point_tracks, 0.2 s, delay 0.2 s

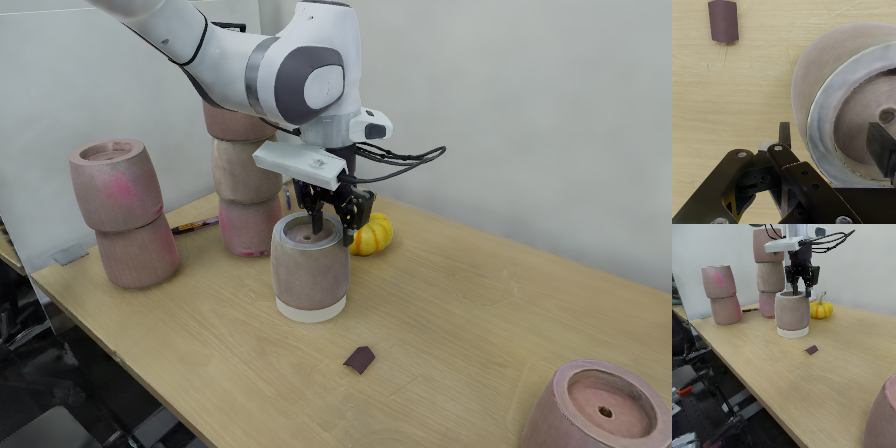R -5 17 723, 1 84 54, -81 -31 50, 58. Camera 556, 0 -85 -52
0: (331.5, 168.1, 0.658)
1: (352.3, 241.9, 0.703)
2: (314.3, 226.9, 0.742)

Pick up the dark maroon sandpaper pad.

0: (334.9, 150.3, 0.628)
1: (358.2, 230.2, 0.669)
2: (313.7, 213.1, 0.714)
